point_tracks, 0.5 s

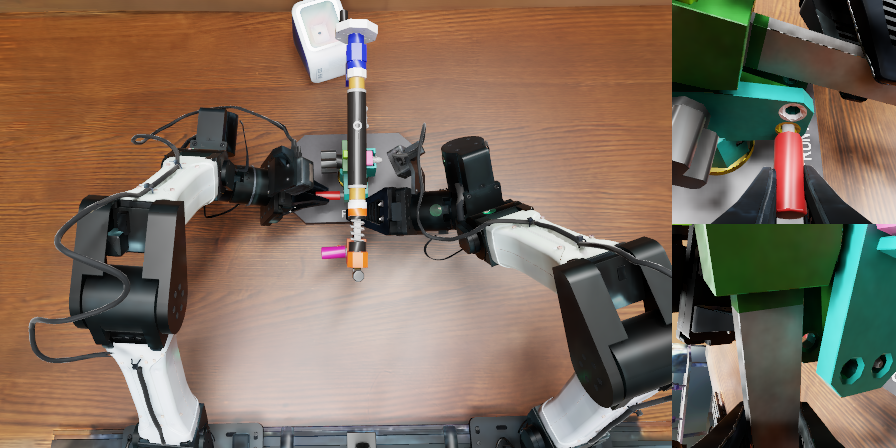R 33 -14 854, -91 5 41, 41 3 91, 23. L -24 -44 891, 91 10 41, 4 95 -32, 14. Camera 896, 0 -31 -95
0: (436.5, 210.4, 0.805)
1: (352.5, 214.3, 0.834)
2: (363.3, 215.5, 0.874)
10: (246.2, 186.1, 0.842)
11: (320.8, 206.0, 0.885)
12: (320.1, 185.8, 0.896)

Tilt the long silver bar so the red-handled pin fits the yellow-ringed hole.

0: (434.6, 211.3, 0.804)
1: (353.2, 216.9, 0.841)
2: (357.9, 217.2, 0.860)
10: (257.2, 180.1, 0.838)
11: (331.3, 197.0, 0.883)
12: (331.2, 184.9, 0.889)
